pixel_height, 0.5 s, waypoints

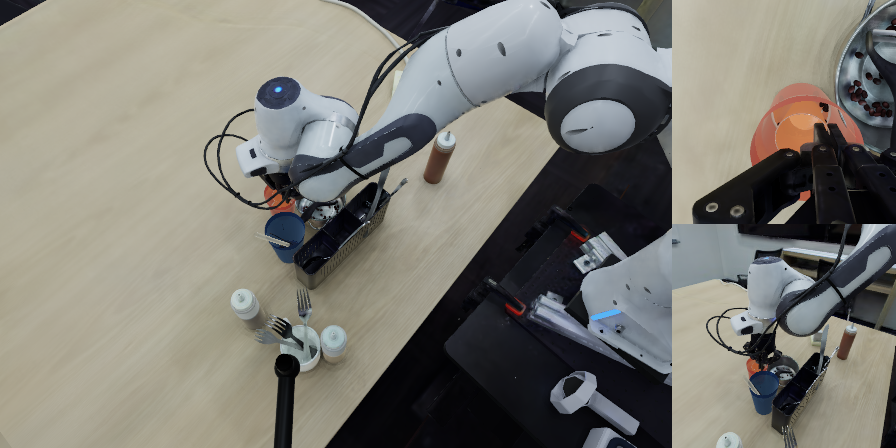R -108 850 500, -6 100 3, 91 7 -41, 5. Camera 921, 0 89 45, 100 0 0

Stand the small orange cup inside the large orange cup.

R284198063501501501495
